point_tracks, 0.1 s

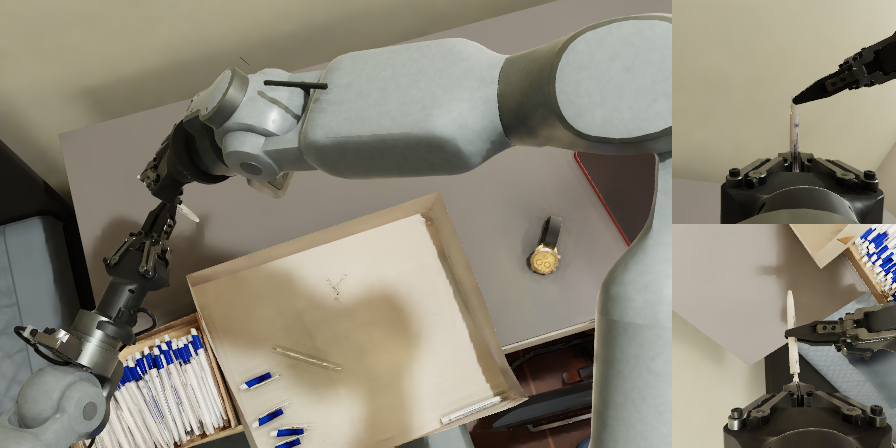R -236 -55 1033, -56 11 82, -33 88 -34, 3. L -213 -30 1082, 37 -88 29, 81 16 -56, 9. Camera 1248, 0 -26 -96
0: (185.0, 163.1, 0.934)
1: (148.8, 171.7, 1.037)
2: (141.3, 187.8, 1.029)
10: (129.9, 284.6, 1.048)
11: (179.1, 202.5, 1.074)
12: (163.3, 199.2, 1.090)

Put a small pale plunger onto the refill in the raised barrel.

0: (186.8, 162.0, 0.934)
1: (149.0, 171.4, 1.035)
2: (142.6, 185.5, 1.029)
10: (129.4, 284.2, 1.047)
11: (176.0, 201.6, 1.076)
12: (165.2, 199.3, 1.087)
